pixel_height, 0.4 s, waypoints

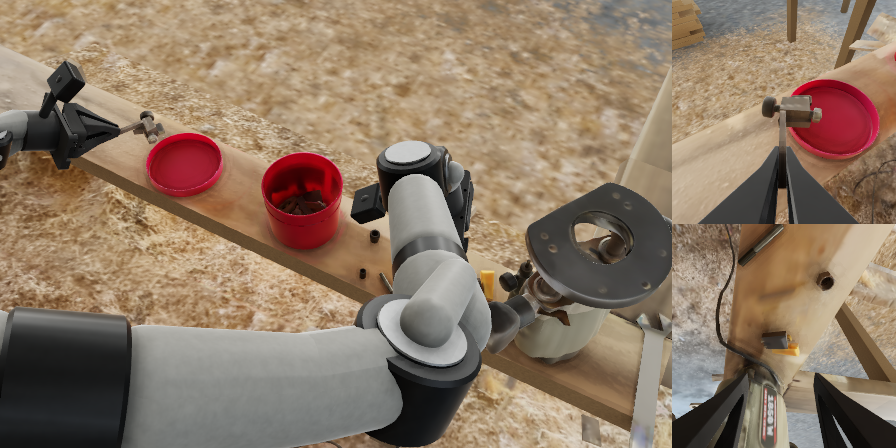R 149 807 542, 26 97 0, 19 -5 98, 51. L -339 846 774, 75 49 45, 51 2 -86, 5. Camera 921, 0 82 58, 100 0 0

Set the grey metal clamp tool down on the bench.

R456254099498491497503 L100126065500500498495
